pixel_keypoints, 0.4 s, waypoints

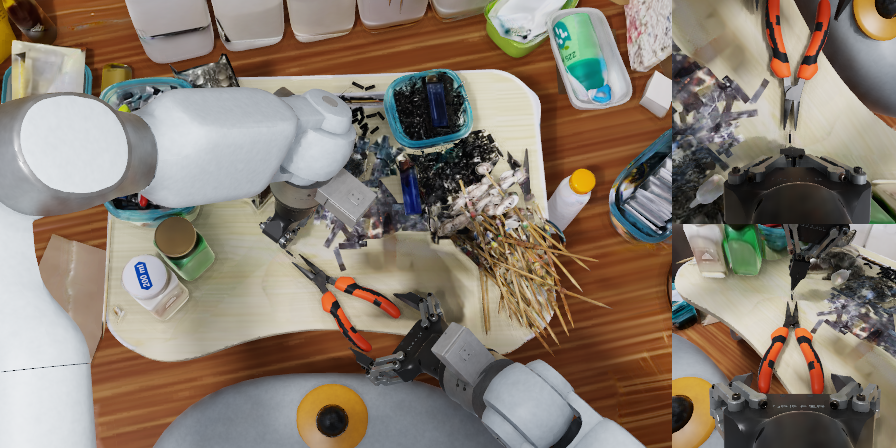R 51 134 1247, -55 -22 81, 63 -75 23, 93. L -72 28 1265, -16 42 89, -58 69 -43, 1. Camera 1246, 0 -29 -96

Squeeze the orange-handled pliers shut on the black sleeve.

R593691500511697500564598500 L464480499450543500457530498
